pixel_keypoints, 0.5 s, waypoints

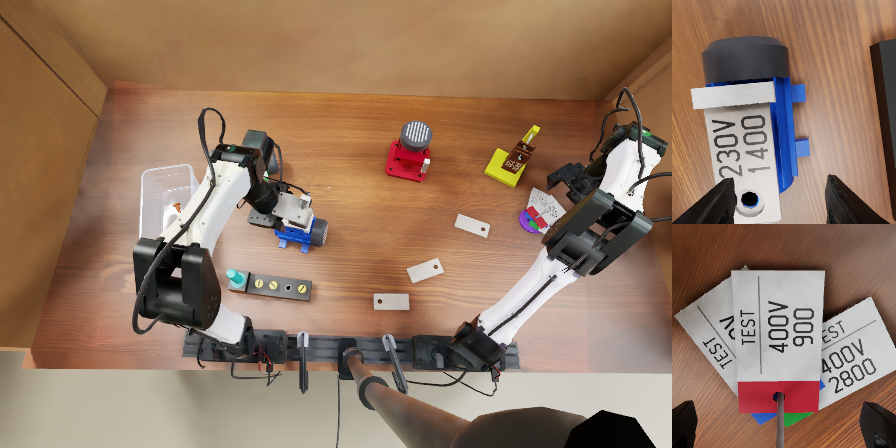R 566 -57 917, -1 36 93, 50 81 -31, 79. L -120 -9 852, 30 41 86, -29 90 -33, 41. Camera 930, -1 -36 -93

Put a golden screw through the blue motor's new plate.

R755432500710441501739492499 L425565507428596519441571512
